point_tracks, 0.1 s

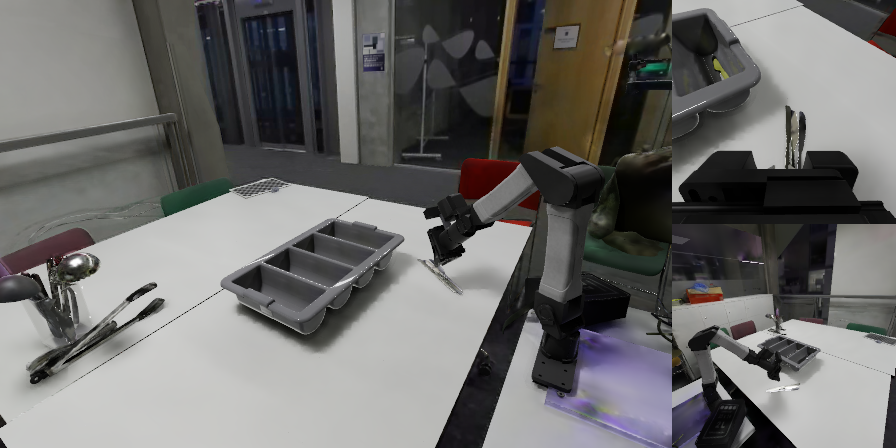R 317 121 1111, -18 39 90, 94 -20 27, 20. Camera 646, -5 -91 -41
0: (459.4, 251.3, 1.002)
1: (434.5, 265.3, 1.105)
2: (445.7, 262.4, 1.116)

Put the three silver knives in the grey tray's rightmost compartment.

0: (461.6, 252.2, 1.001)
1: (436.1, 263.3, 1.108)
2: (447.9, 260.8, 1.118)
